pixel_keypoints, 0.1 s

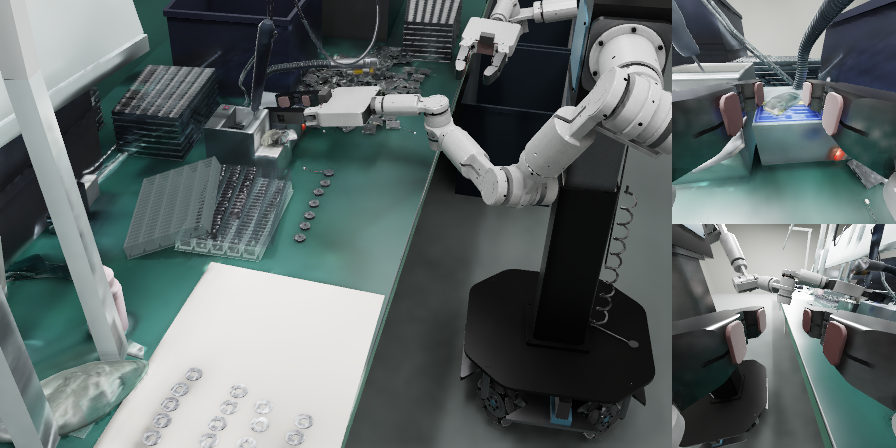R 384 -416 2361, -36 65 -67, -93 -21 30, 69. L -166 -311 2244, -93 -3 37, 33 -52 79, 73. Base. Camera 1165, 0 -81 -58

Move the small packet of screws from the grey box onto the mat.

R646246500650283501621276500 L478325501445315502430338499 B500500500
